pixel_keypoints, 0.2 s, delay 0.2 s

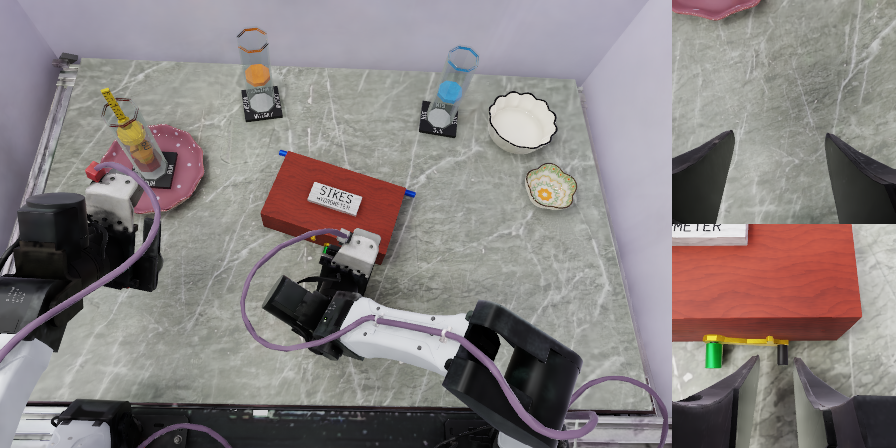R 26 70 857, 28 -61 74, 94 32 -9, 25. L -301 48 723, 9 -27 96, 98 20 -3, 69. Camera 851, 5 -40 -92

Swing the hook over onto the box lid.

R498634524506555522527565522 L254595500330556500271538500
